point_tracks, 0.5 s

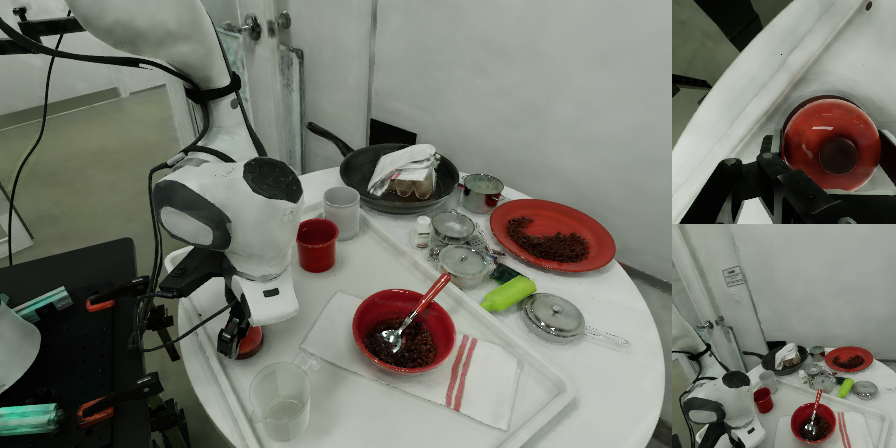R -159 189 673, -26 72 64, 30 -57 76, 66. Camera 587, 0 -79 -61
0: (250.4, 293.0, 0.596)
1: (229.0, 357.4, 0.640)
2: (253.5, 317.3, 0.706)

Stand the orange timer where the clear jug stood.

0: (253.8, 293.3, 0.599)
1: (238.0, 347.3, 0.659)
2: (251.2, 325.5, 0.694)
